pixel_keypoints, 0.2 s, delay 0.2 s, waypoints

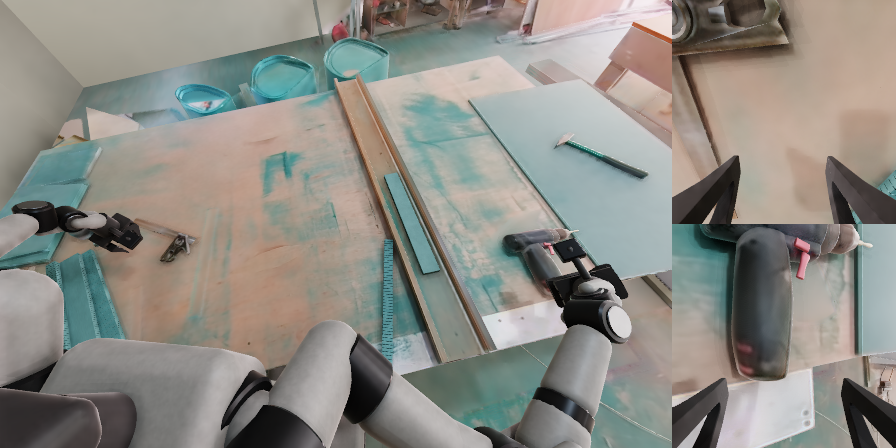R 573 138 614, 42 0 91, 83 -39 -39, 72. L -660 62 820, 5 52 85, -43 78 -45, 53. Camera 733, -9 -53 -84

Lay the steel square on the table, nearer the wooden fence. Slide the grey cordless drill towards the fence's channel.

R759606504710598505758579504 L272494507292539505312508509
